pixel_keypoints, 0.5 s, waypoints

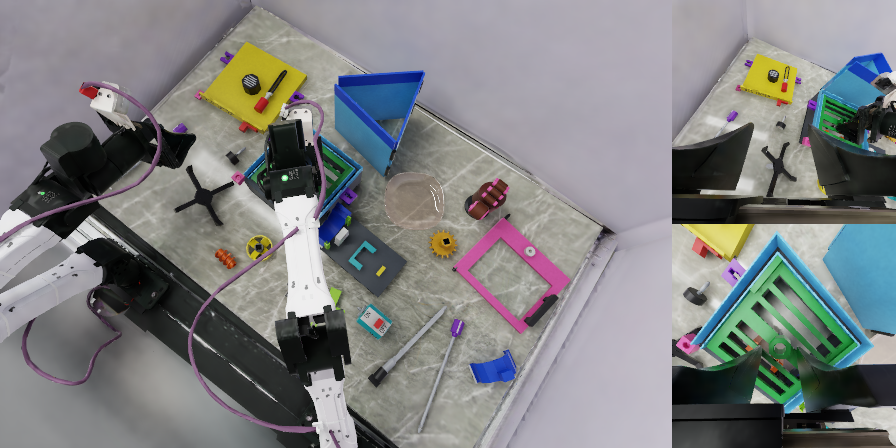R -80 -117 830, -5 -36 93, 100 -8 2, 56. L -327 -187 734, 45 -73 52, 89 31 -34, 86. Camera 883, 0 -25 -97

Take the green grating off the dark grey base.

R463442502450421500480417500 L293419500357369500318352500
